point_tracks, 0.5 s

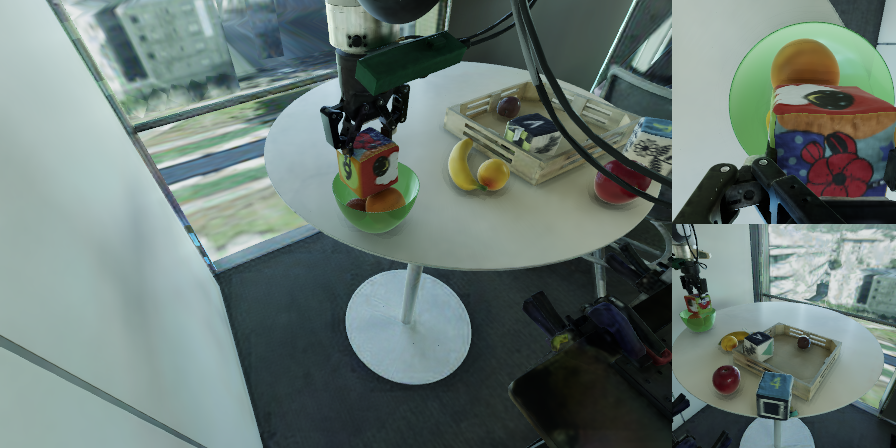R 53 -115 530, 10 70 70, -86 42 -30, 70. Camera 444, -8 -70 -71
0: (365.9, 80.1, 0.446)
1: (390.2, 144.8, 0.543)
2: (345.4, 164.1, 0.516)

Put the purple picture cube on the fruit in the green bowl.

0: (365.7, 79.8, 0.446)
1: (394.4, 142.7, 0.546)
2: (340.4, 166.0, 0.514)
